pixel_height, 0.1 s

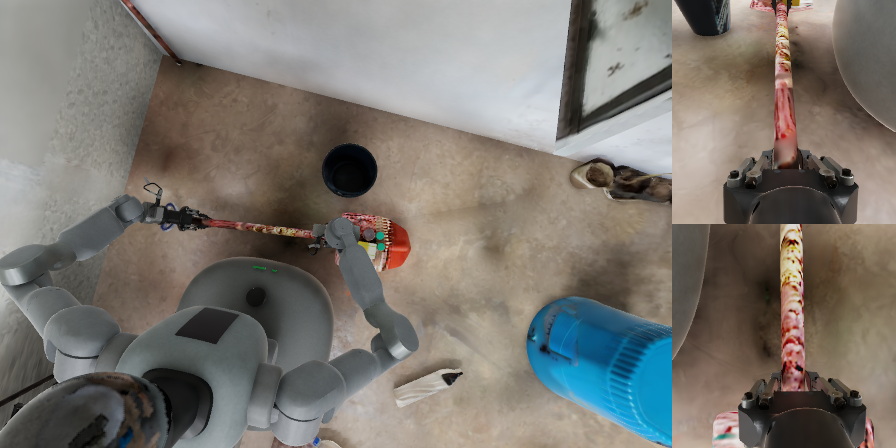R -40 1412 52, -19 98 0, 11 2 99, 31. L -487 1404 104, 68 72 -9, -11 -2 -99, 31. Camera 1484, 0 100 7, 100 0 0

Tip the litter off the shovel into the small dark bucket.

R326234127502500502469 L206220139501500500469
